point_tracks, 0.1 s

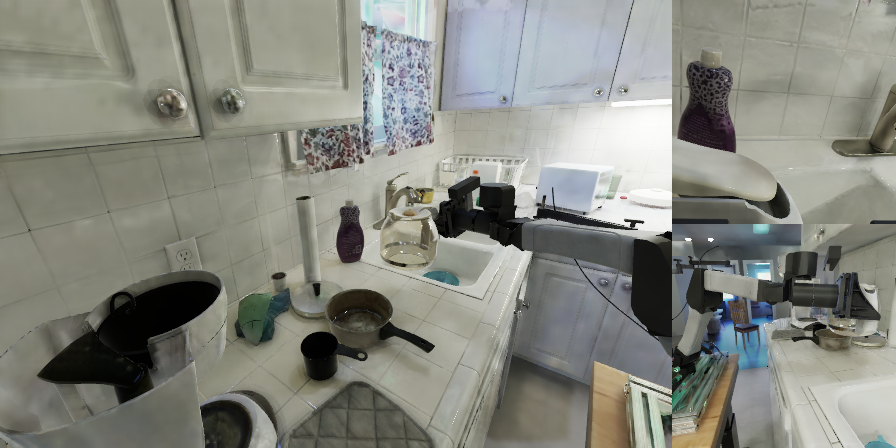R 286 7 827, -53 -19 83, 81 -41 43, 17. Camera 495, -6 -93 -35
0: (473.1, 235.4, 0.728)
1: (430.4, 229.0, 0.819)
2: (438.8, 223.7, 0.835)

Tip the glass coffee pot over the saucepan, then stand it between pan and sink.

0: (470.7, 230.6, 0.699)
1: (428.9, 222.9, 0.794)
2: (433.5, 219.2, 0.801)
